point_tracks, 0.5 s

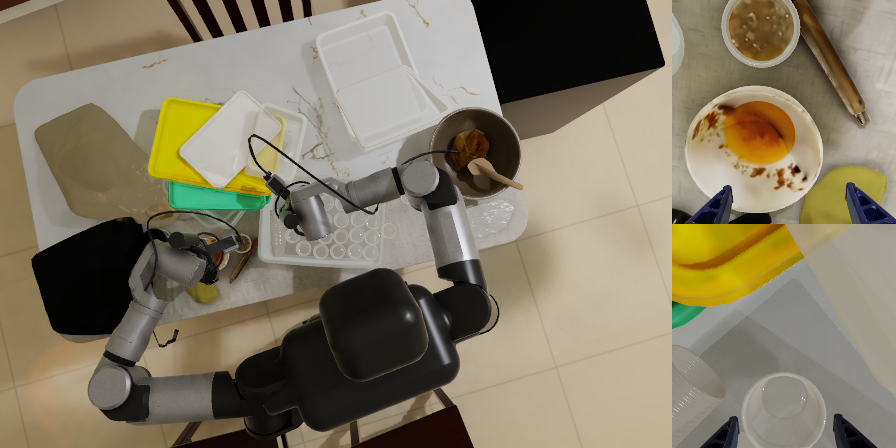R -120 -66 1360, -28 -16 95, 66 -75 6, 49. L -335 98 1282, 9 4 100, 45 89 -7, 59. Camera 1410, 0 -8 -100
0: (302.9, 206.5, 1.246)
1: (286.1, 210.0, 1.358)
2: (302.1, 192.2, 1.362)
10: (195.4, 262.0, 1.162)
11: (218.6, 273.3, 1.279)
12: (206.1, 247.1, 1.285)

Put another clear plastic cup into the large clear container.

0: (308.0, 204.4, 1.199)
1: (288.6, 209.5, 1.309)
2: (307.8, 187.8, 1.314)
10: (195.4, 262.0, 1.162)
11: (218.6, 273.3, 1.279)
12: (206.0, 246.9, 1.285)
